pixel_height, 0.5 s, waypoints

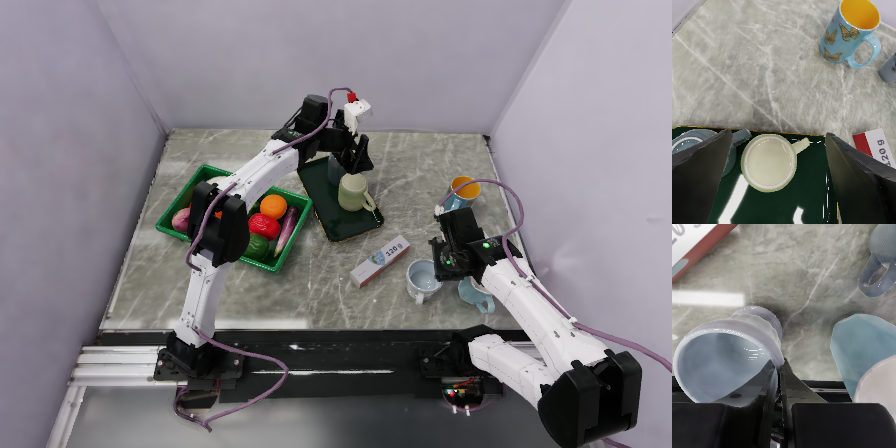R 271 758 319, 0 92 40, 100 -4 8, 6. L 85 663 616, 86 40 33, 42 -16 -90, 88. Camera 863, 2 86 51, 100 -2 0

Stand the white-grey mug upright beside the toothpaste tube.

R437280082496508503494 L358168151507509524500
